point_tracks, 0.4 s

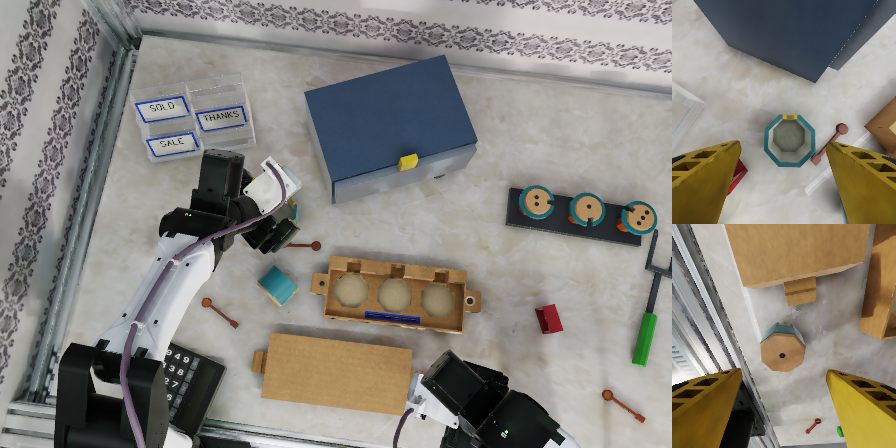R 198 287 818, 1 24 97, 30 -92 23, 81. L -109 -29 911, 38 -15 91, 66 73 -16, 81. Camera 946, 0 -24 -97
0: (485.0, 419.0, 0.702)
1: (456.2, 443.7, 0.806)
2: (472.4, 377.7, 0.830)
10: (233.6, 216.5, 0.802)
11: (291.7, 228.5, 0.904)
12: (253.9, 185.6, 0.919)

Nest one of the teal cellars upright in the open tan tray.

0: (485.1, 419.0, 0.702)
1: (456.3, 444.0, 0.806)
2: (472.6, 377.7, 0.830)
10: (242.7, 216.2, 0.827)
11: (297.4, 232.7, 0.928)
12: (261.3, 191.0, 0.948)
